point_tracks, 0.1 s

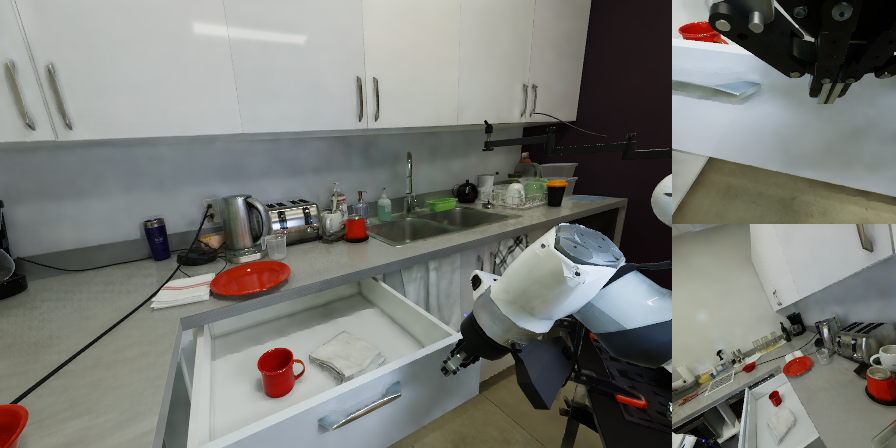R 216 280 521, -24 76 61, 79 -21 57, 2. Camera 380, -8 -97 -24
0: (482.0, 337.2, 0.448)
1: (443.7, 370.8, 0.514)
2: (450.1, 364.8, 0.527)

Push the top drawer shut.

0: (480.3, 357.5, 0.458)
1: (442.3, 385.9, 0.527)
2: (448.0, 380.5, 0.538)
